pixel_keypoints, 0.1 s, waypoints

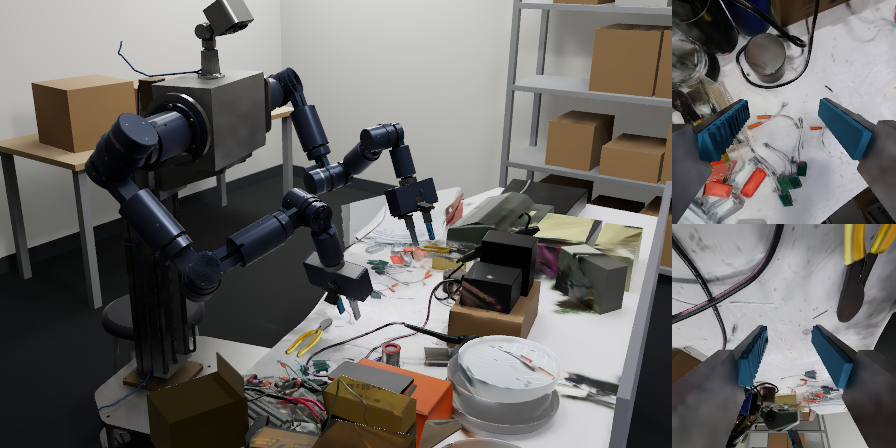R 32 214 1802, 23 76 61, -79 -22 57, 40. L 245 41 2067, 27 96 5, -72 23 -65, 63. Camera 884, 0 -94 -34

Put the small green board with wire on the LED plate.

R509554553530613544518600548 L576460500576527499597515502
